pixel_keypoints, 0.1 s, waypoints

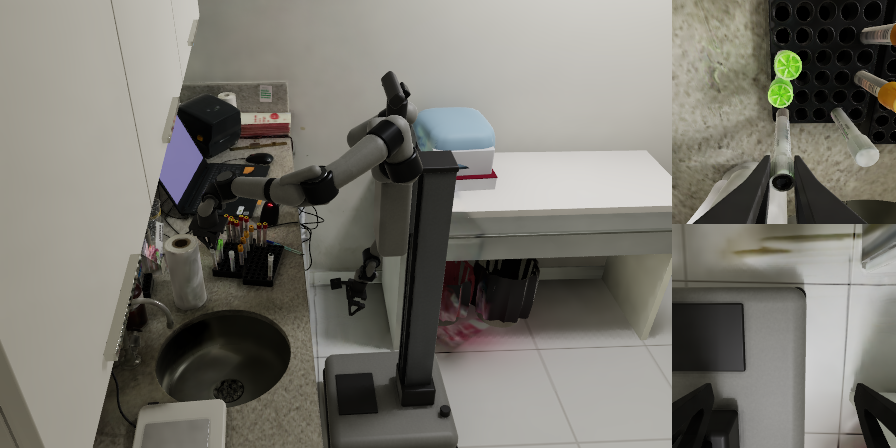R 56 316 2460, -30 80 52, -7 -56 82, 89. L -366 66 1878, 1 79 61, 99 8 -12, 15. Base. Camera 1224, 0 -83 -56

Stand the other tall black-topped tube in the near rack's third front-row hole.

R524587500516635500513607500 L371484499381533499373531498 B500500500
